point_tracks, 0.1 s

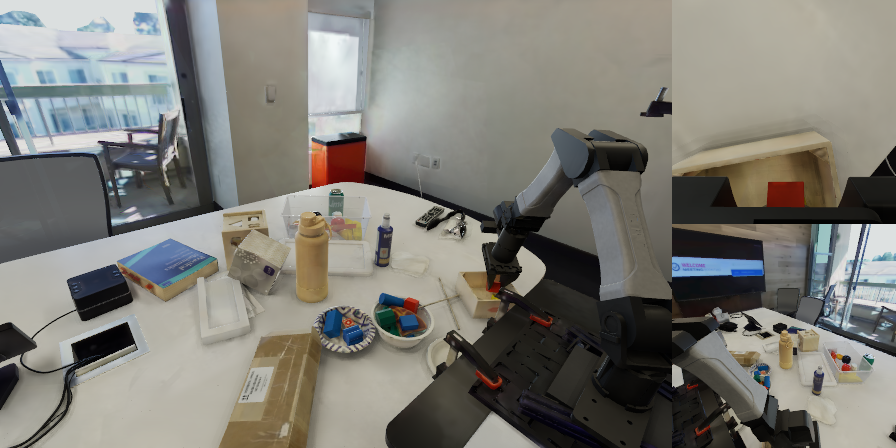R 451 179 924, 2 69 72, 99 8 -10, 25. Camera 621, 3 -89 -46
0: (510.4, 261.3, 0.837)
1: (486.6, 286.2, 0.926)
2: (503.3, 287.8, 0.921)

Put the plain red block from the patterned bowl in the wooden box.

0: (508.6, 265.4, 0.851)
1: (489.7, 289.5, 0.940)
2: (497.0, 290.2, 0.937)
